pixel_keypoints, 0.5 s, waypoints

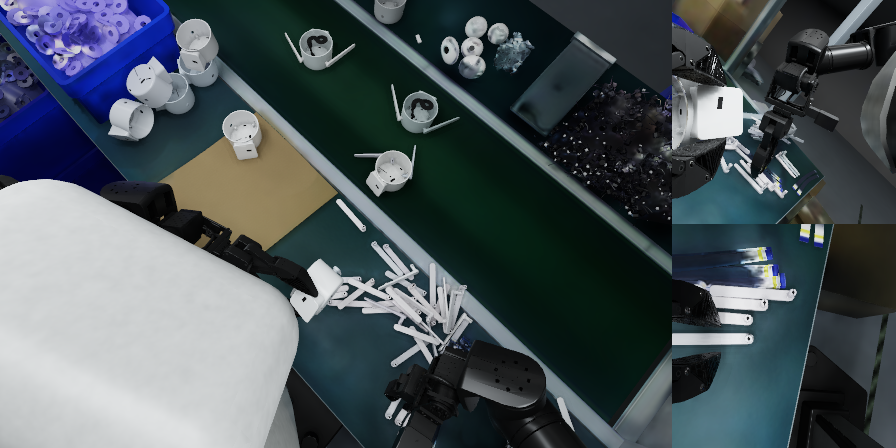R 132 370 788, -18 52 83, -84 -53 15, 25. L -50 138 661, 86 51 4, -44 70 57, 51. Camera 896, 0 -26 -96

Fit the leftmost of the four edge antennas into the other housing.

R581750531569770528554754526 L412566500466630493478604508
